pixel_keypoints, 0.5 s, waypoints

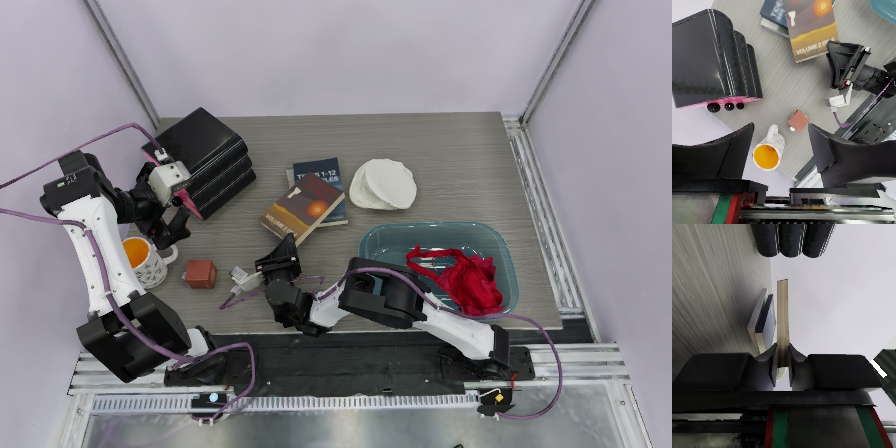R -117 39 989, -23 -82 52, -3 -53 -85, 16. L -330 -16 832, 49 -8 87, 61 74 -28, 85. Camera 951, -1 -51 -86

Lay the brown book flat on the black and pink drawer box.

R464589489455525482454519495 L266476419346468422305422419
